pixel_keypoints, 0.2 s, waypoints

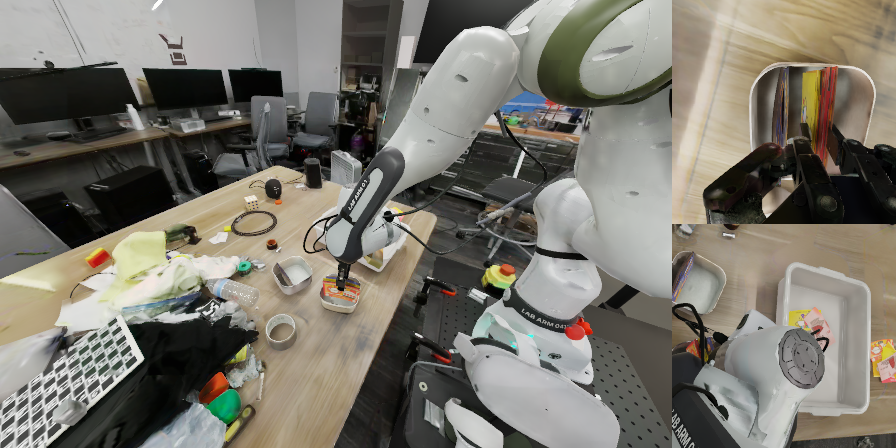R 19 198 720, -11 85 51, -22 48 -85, 17. Camera 657, 3 -81 -59

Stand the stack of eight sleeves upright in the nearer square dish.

R510551506506590495505596516
